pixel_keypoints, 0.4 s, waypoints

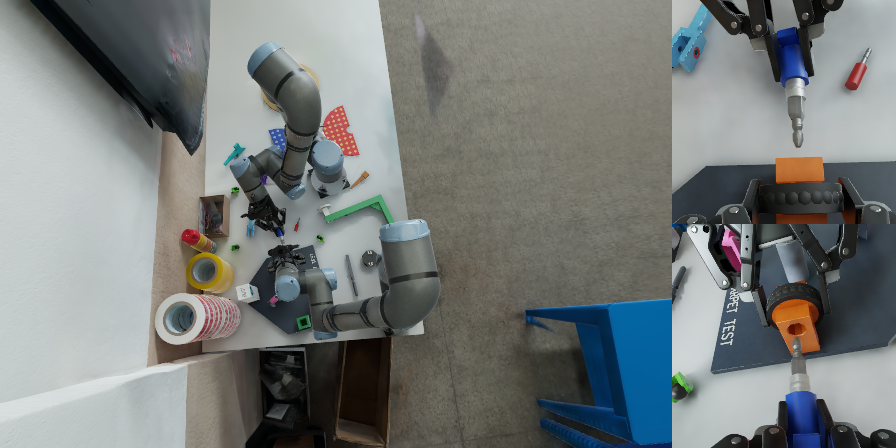R -222 33 1417, 38 78 50, -92 33 19, 23. L -192 129 1394, -14 -23 96, 96 -26 8, 57. Camera 1429, 0 -26 -96

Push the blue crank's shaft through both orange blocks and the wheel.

R431481497447516499442518496 L451565500455547499446551501
